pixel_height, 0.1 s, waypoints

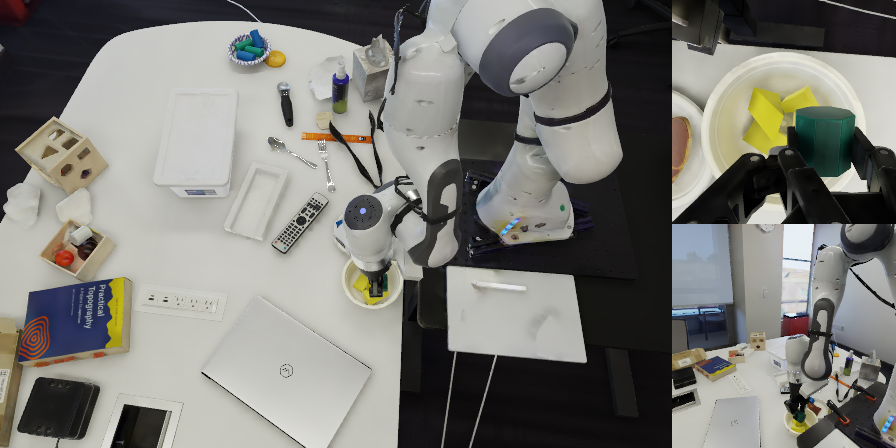R 107 1061 386, 17 99 -1, -3 -1 -100, 40. Camera 1176, 0 89 45, 100 -1 0

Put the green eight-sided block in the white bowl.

R377290076501504499479
